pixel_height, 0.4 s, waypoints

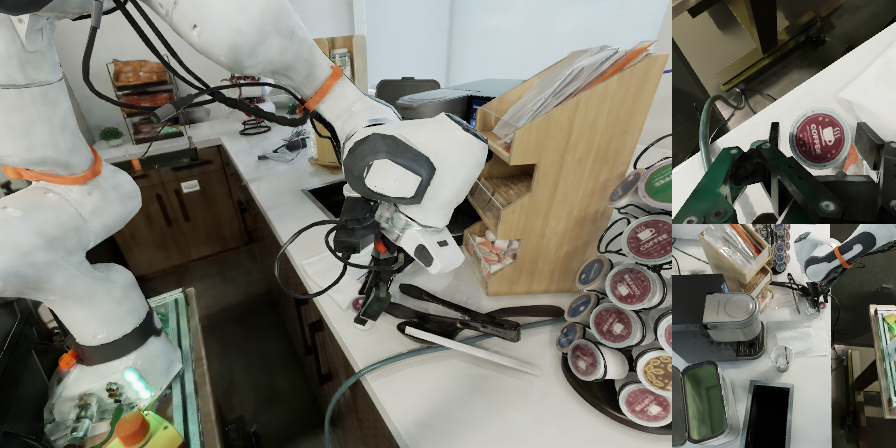R 6 421 438, -42 90 7, 17 1 99, 66. Camera 762, -5 49 87, 100 10 0

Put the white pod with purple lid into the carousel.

R362306342500501500460
